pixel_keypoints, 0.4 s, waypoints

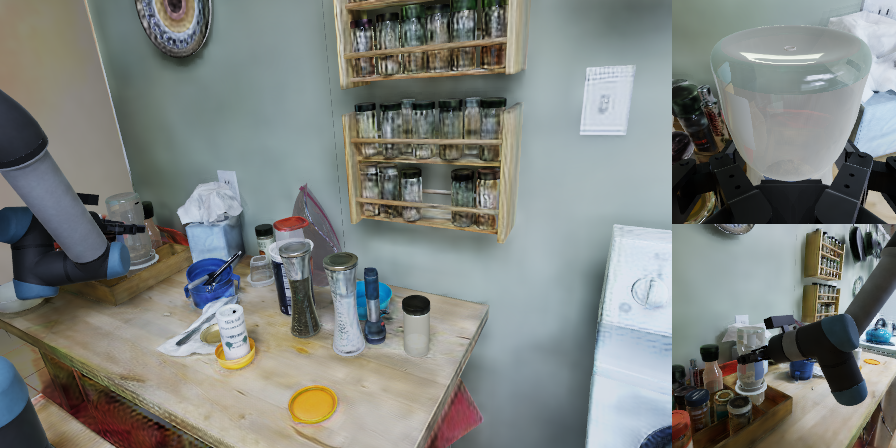R -543 9 1139, 42 3 91, 90 9 -42, 72. Camera 524, -9 -93 -36

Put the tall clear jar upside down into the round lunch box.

R258522511293521502306524517
